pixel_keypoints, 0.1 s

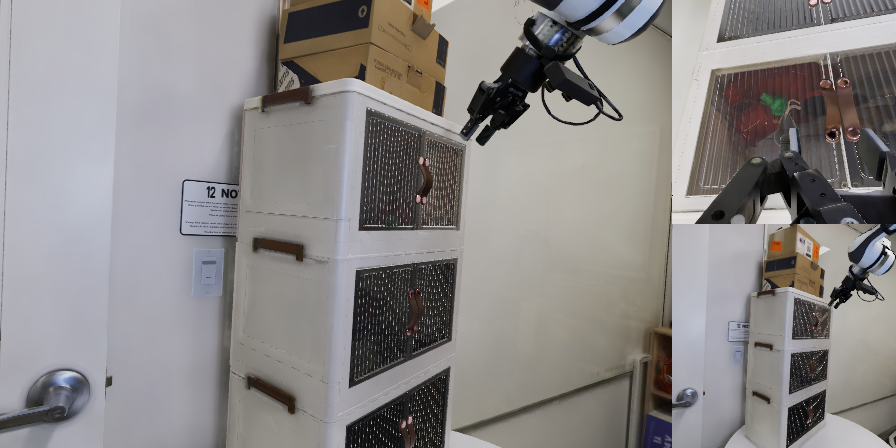R 260 -165 759, -45 71 55, -79 -3 -61, 50. Camera 613, 6 -100 -3

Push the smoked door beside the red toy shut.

R712274427678374451646360416
